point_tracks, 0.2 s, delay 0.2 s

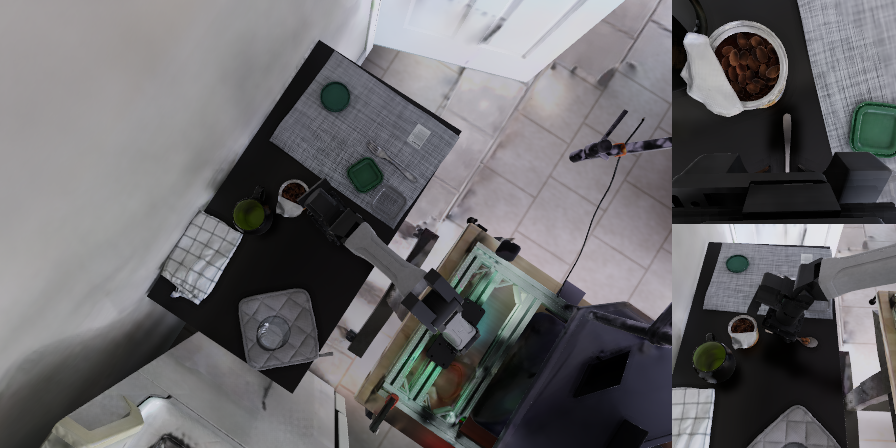R 3 1 1163, -20 -17 97, 77 -64 4, 41. Camera 1190, 0 -5 -100
0: (346.6, 232.6, 1.047)
1: (328.9, 231.3, 1.161)
2: (345.4, 217.5, 1.164)

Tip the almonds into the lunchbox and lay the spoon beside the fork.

0: (347.9, 232.9, 1.065)
1: (330.7, 231.8, 1.180)
2: (346.9, 218.1, 1.182)
